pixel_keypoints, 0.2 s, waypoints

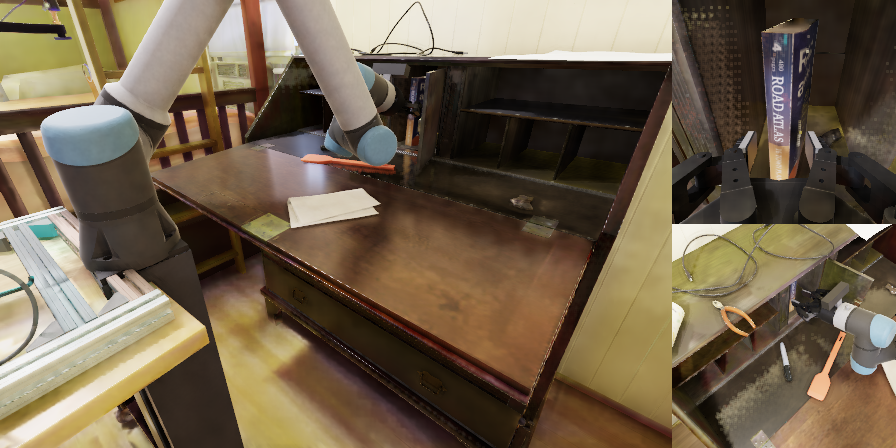R 202 -320 930, 58 -5 81, 79 29 -54, 44. Camera 272, -1 -88 -48

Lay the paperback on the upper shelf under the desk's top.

R552314496561328496581331496
